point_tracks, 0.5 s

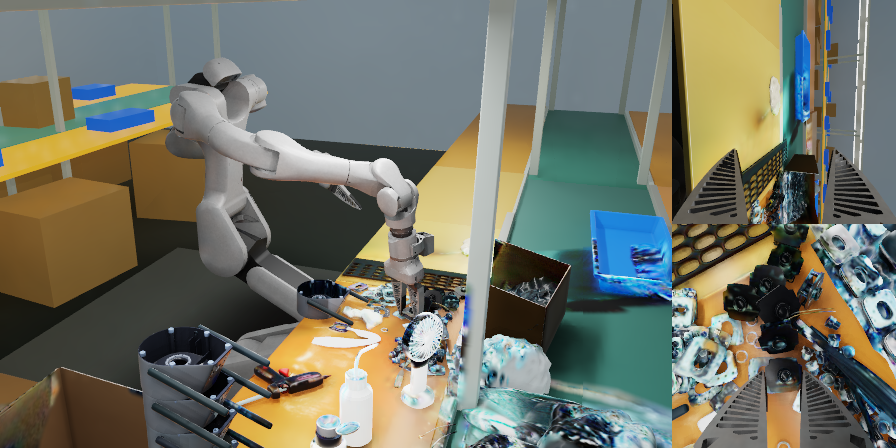R 194 232 1682, 13 89 44, 65 26 -71, 46. L 100 -110 2110, 87 46 -16, 35 -82 -45, 119. Camera 813, 0 -94 -34
0: (406.2, 273.5, 1.629)
1: (400.8, 308.1, 1.706)
2: (419.3, 317.1, 1.659)
10: (334.4, 174.2, 2.129)
11: (374.3, 172.5, 2.079)
12: (358.5, 208.1, 2.141)

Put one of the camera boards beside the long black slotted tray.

0: (406.3, 266.2, 1.623)
1: (402.0, 301.9, 1.696)
2: (418.0, 309.6, 1.656)
